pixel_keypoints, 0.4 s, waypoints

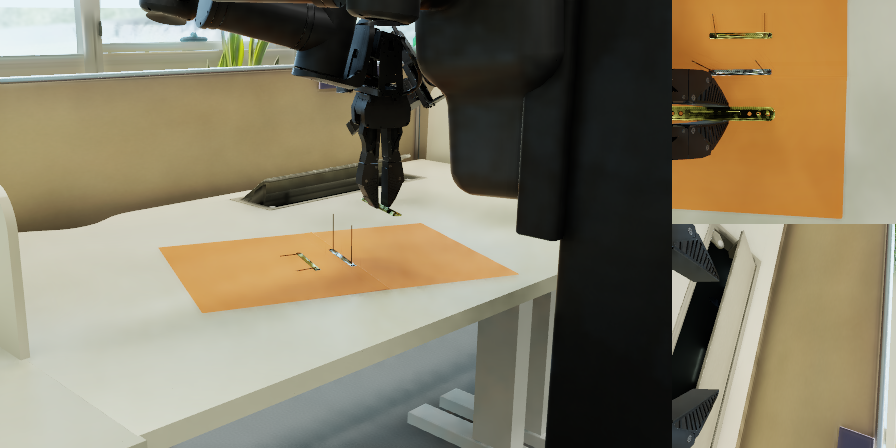R 44 -204 1801, -72 46 52, 48 -21 85, 108. L 72 -41 1345, 0 97 24, 93 -9 35, 16. Camera 389, 0 -97 -25

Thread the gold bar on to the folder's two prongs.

L510358485515467484505469488
